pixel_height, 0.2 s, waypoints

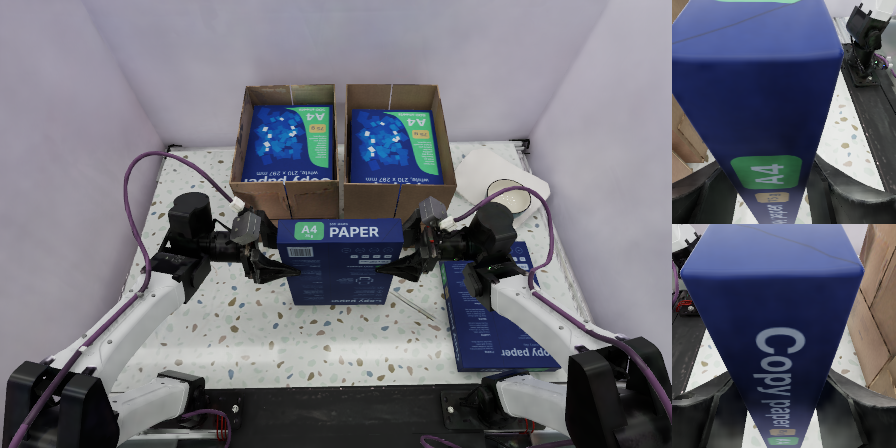R 73 618 320, -100 0 -1, -1 0 100, 48. L -87 622 319, 100 9 0, 0 0 -100, 48. Camera 851, -1 84 54, 100 2 0

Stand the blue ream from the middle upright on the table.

R379257224501500500464 L296263213496500501469
